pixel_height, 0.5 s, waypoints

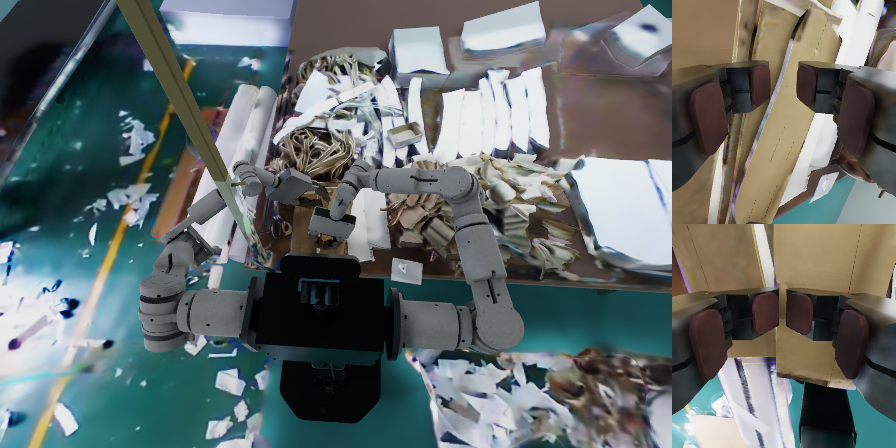R -64 1346 607, -20 98 4, 96 21 -19, 12. L -56 1339 821, 62 77 17, 74 -64 21, 32. Camera 1393, 0 88 47, 100 0 0

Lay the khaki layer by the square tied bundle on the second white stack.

R323244046500485500499 L310198074505512519505
